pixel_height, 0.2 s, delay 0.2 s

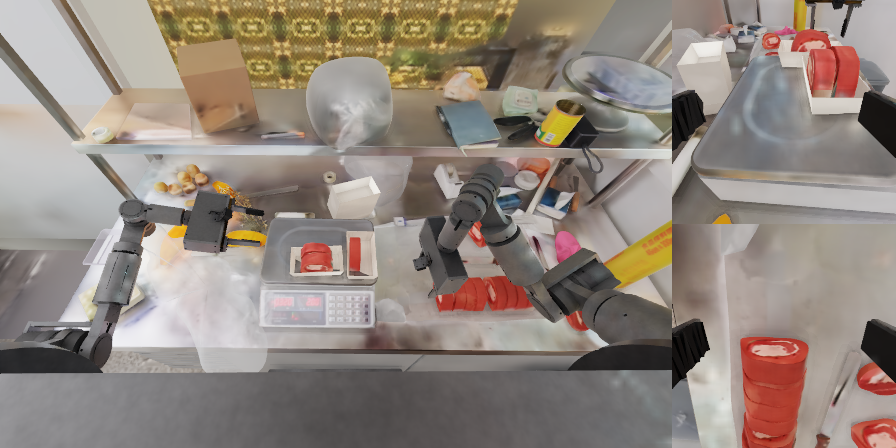R 247 721 342, 0 100 1, -10 -1 99, 96. L -216 657 459, 95 31 5, 5 0 -100, 96. Base. Camera 851, 0 81 58, 100 0 0

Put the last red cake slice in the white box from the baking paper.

R439286089499497500500 L257228194 B500500499
